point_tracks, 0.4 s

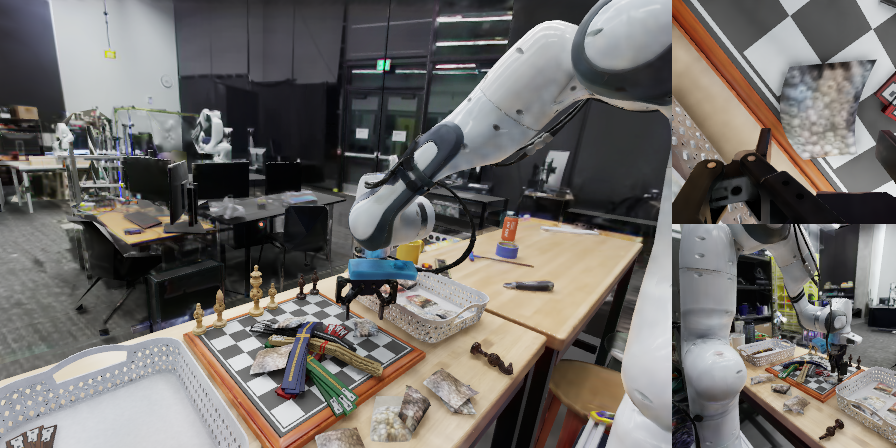R 66 223 774, -6 97 24, -99 -4 -11, 74. Camera 443, 6 -97 -24
0: (368.2, 270.5, 0.745)
1: (383.1, 317.6, 0.779)
2: (344.3, 317.5, 0.769)

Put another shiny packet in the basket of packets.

0: (369.2, 276.9, 0.746)
1: (383.8, 323.6, 0.781)
2: (345.2, 323.8, 0.769)
